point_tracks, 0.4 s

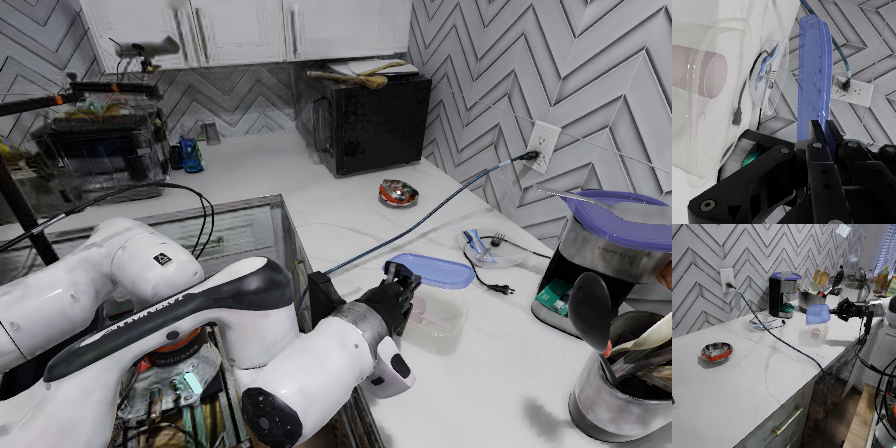R 136 100 579, 59 -26 77, -4 -96 -29, 7. Camera 577, -1 -82 -57
0: (380.1, 312.7, 0.487)
1: (413.2, 288.0, 0.583)
2: (413.6, 274.1, 0.575)

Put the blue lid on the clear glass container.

0: (387.3, 337.7, 0.493)
1: (415.4, 299.0, 0.588)
2: (416.7, 290.0, 0.579)
